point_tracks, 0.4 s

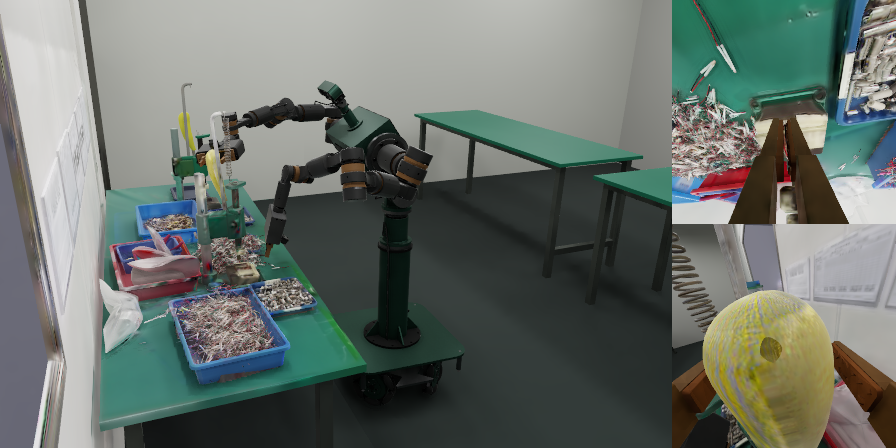R -388 -194 1854, -7 41 -91, -99 12 13, 61. L -225 95 1943, -26 92 29, 16 34 -93, 2. Base. Camera 845, 0 -94 -34
0: (221.5, 151.0, 1.963)
1: (224.7, 160.5, 1.849)
2: (199.8, 163.9, 1.859)
10: (275.9, 219.2, 1.908)
11: (267.7, 254.2, 1.933)
12: (267.4, 251.7, 1.953)
base: (0.000, 0.000, 0.000)

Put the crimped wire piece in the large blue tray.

0: (221.5, 151.0, 1.964)
1: (224.4, 160.6, 1.849)
2: (200.0, 163.9, 1.859)
10: (277.0, 218.1, 1.899)
11: (268.6, 253.2, 1.924)
12: (268.2, 250.9, 1.943)
